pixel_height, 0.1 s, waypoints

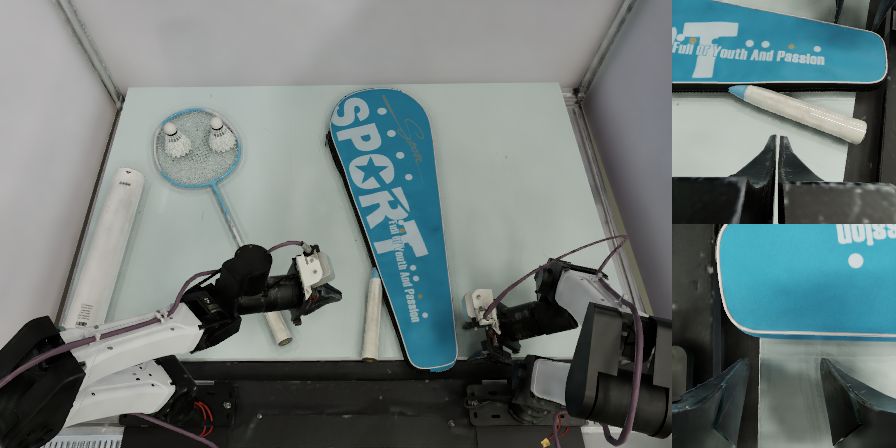R 225 926 292, -79 61 -2, -1 1 100, 57. L -20 838 351, 90 35 26, 27 0 -96, 0. Camera 947, -2 86 51, 100 2 0

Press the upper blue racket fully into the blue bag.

R470342021500500499499 L334326083498516507500
